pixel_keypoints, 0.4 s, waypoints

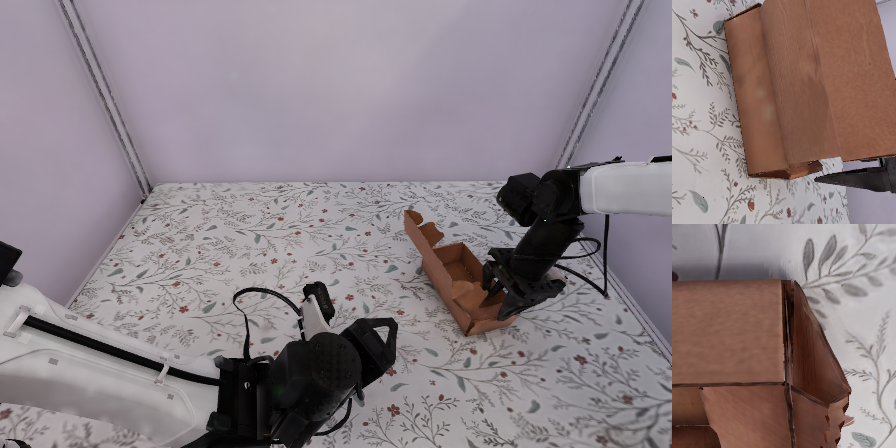R 278 141 615, -26 79 56, 26 62 -74, 43. L 65 153 500, 61 -25 75, 48 -64 -60, 39. Camera 578, -2 -77 -64

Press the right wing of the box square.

R690561533643613529662652539 L493735500557648503535674498
